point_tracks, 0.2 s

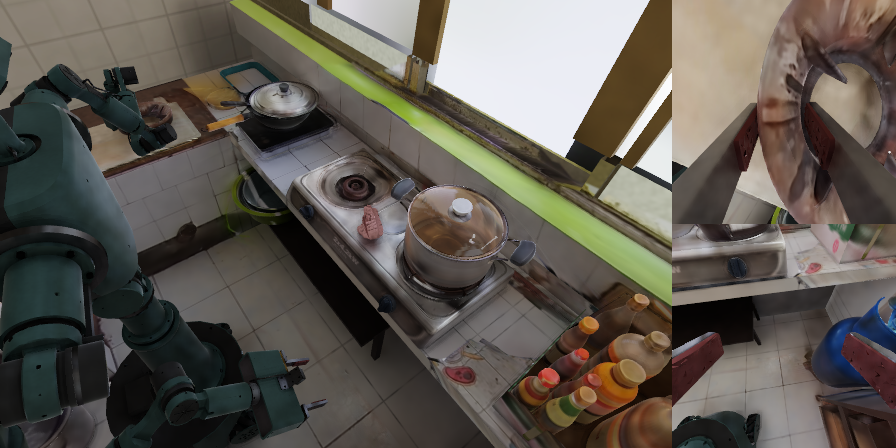R -53 339 795, 71 14 69, 44 69 -58, 86. L -864 -403 1529, -27 38 88, 35 -82 46, 30. Camera 963, -1 -67 -75
0: (264.5, 391.6, 0.712)
1: (302.1, 359.7, 0.826)
2: (321.7, 406.0, 0.764)
10: (119.5, 107.2, 1.423)
11: (130.3, 122.1, 1.541)
12: (122.8, 130.6, 1.518)

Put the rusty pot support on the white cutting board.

10: (120.8, 114.1, 1.447)
11: (128.9, 130.8, 1.557)
12: (126.0, 134.2, 1.548)
